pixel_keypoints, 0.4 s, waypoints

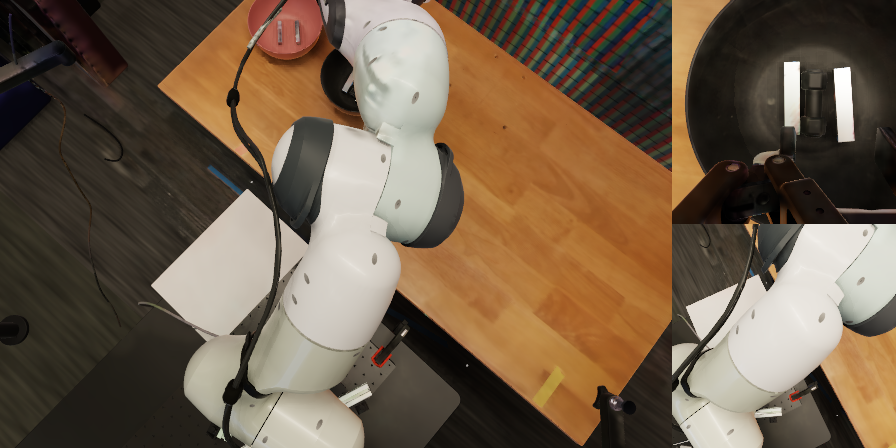R 58 -349 1007, -14 40 90, -85 -52 10, 45. Camera 1006, 0 -20 -98

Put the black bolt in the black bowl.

R542162426546252431511225434
